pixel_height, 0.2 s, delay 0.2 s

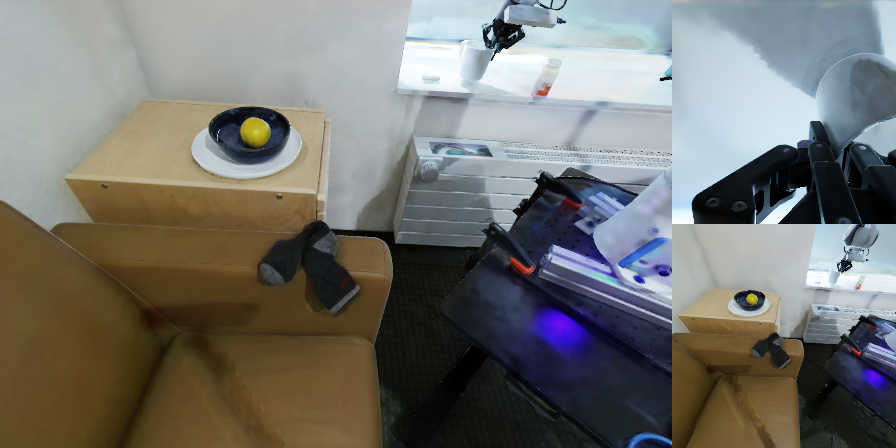R 500 337 1087, -4 97 26, -100 -5 3, 7. Camera 427, 4 72 70, 100 -6 0

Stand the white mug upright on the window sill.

R489058083500500500493
